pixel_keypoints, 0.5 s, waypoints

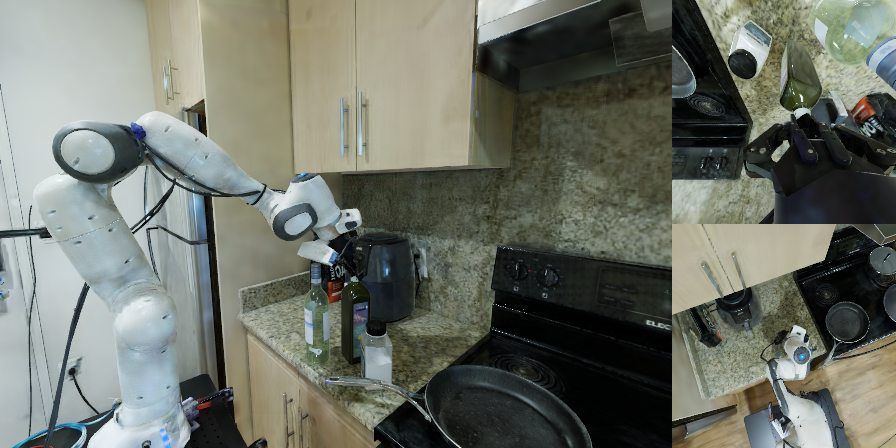R 61 154 891, 40 80 45, -64 -10 76, 29. Camera 550, -2 -99 -14

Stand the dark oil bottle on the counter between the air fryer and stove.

R504516494522563507517561483
